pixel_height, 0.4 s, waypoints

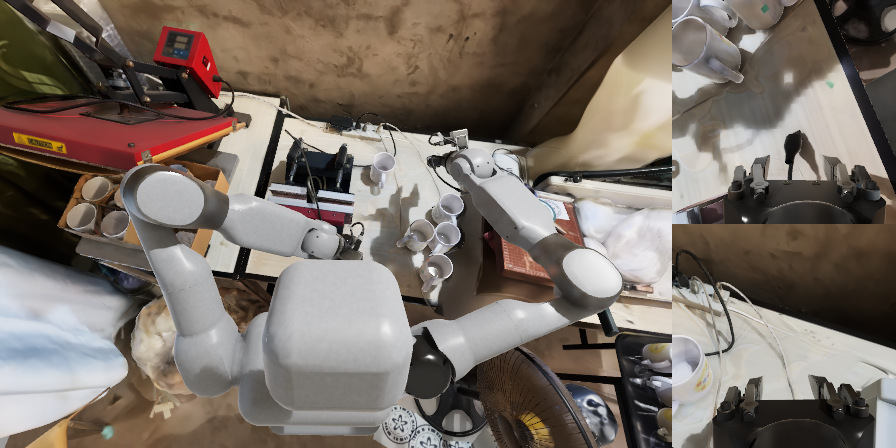R 351 934 624, -1 79 62, 98 -12 17, 50. L 63 997 303, 33 93 18, -42 32 -85, 56. Camera 1108, 1 93 37, 100 -1 0

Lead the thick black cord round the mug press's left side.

R436157174500499500499 L353253093502505501494
